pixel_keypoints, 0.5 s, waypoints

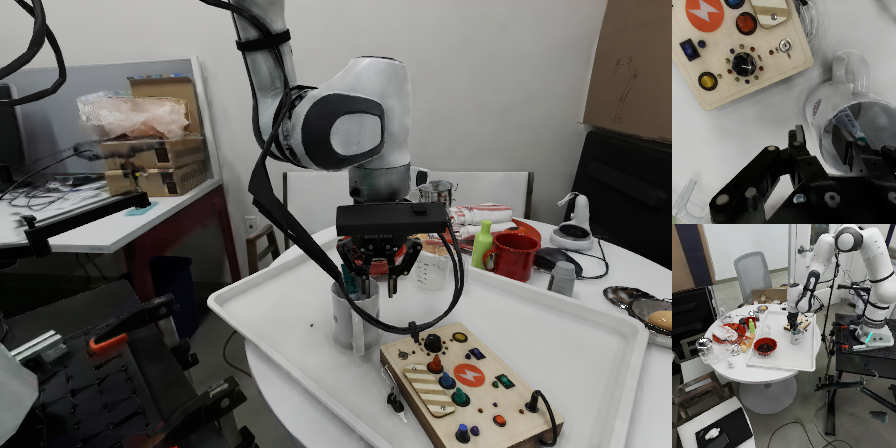R 71 108 562, 5 92 39, -100 2 8, 30. Camera 417, -6 -92 -39

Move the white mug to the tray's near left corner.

R542498501548597502537598498
